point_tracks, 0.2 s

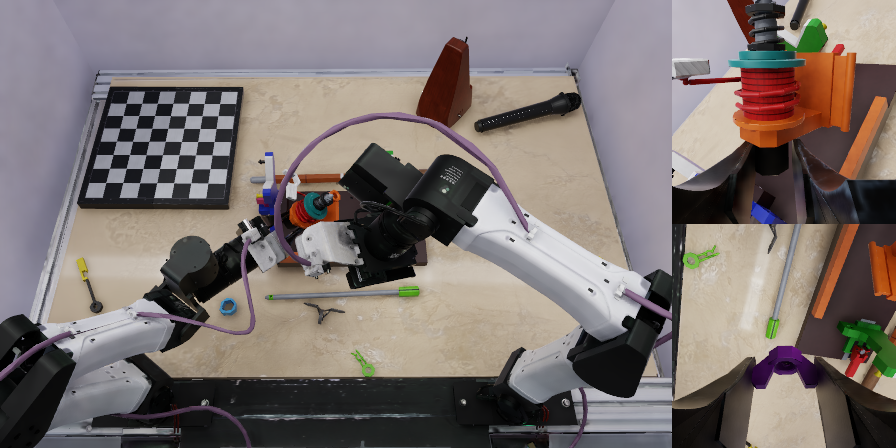R 59 54 795, -38 40 84, -29 -91 31, 44. L -72 -5 895, 79 -54 28, 55 83 6, 25. Camera 957, -1 -48 -88
0: (416.4, 228.5, 0.695)
1: (382.6, 280.8, 0.786)
2: (369.1, 240.8, 0.805)
10: (231.6, 261.7, 0.862)
11: (300.2, 232.3, 0.897)
12: (285.2, 209.8, 0.894)

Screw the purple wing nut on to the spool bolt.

0: (412.9, 184.2, 0.688)
1: (367.3, 240.8, 0.769)
2: (357.1, 208.1, 0.787)
10: (231.7, 261.5, 0.862)
11: (298.3, 229.3, 0.896)
12: (287.3, 212.7, 0.894)
